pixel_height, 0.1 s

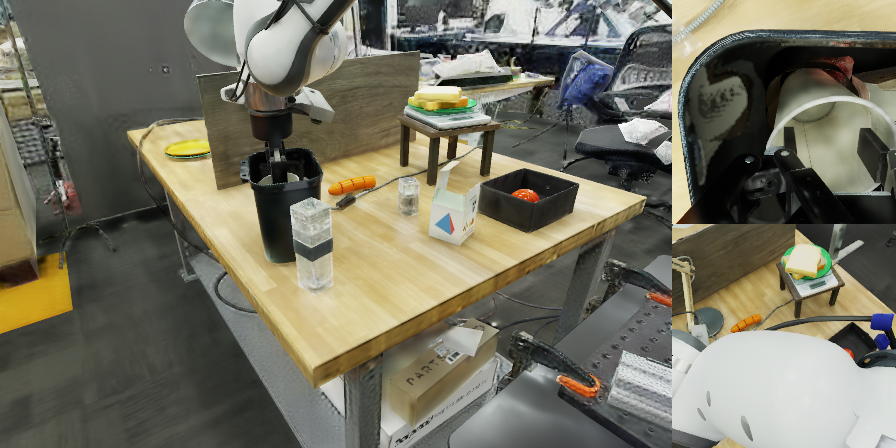R -123 312 748, -1 100 9, 21 9 -97, 50. Camera 420, -2 46 89, 100 4 0

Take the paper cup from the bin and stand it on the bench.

R279194097501500501501
